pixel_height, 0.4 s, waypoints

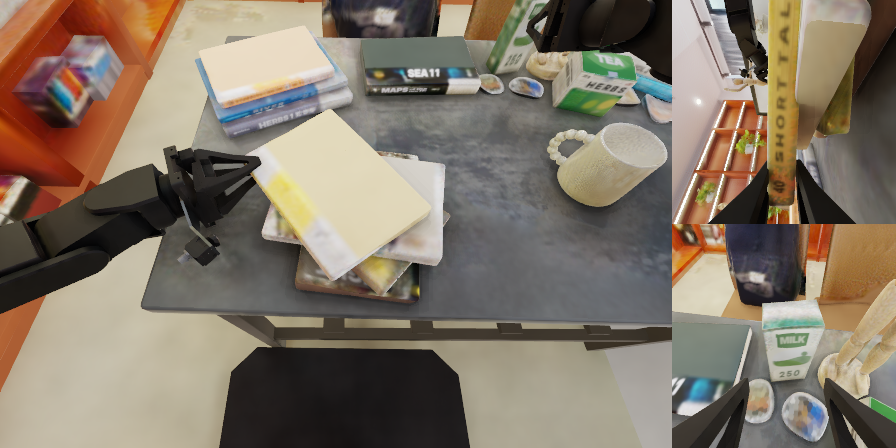R 345 270 505, -11 51 86, 99 0 12, 60. L -109 319 255, 91 -1 41, 1 100 0, 19. Base. Camera 387, 0 88 47, 100 0 0

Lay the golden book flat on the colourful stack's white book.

R538026106500499501516 L258178053494501506537 B500500499
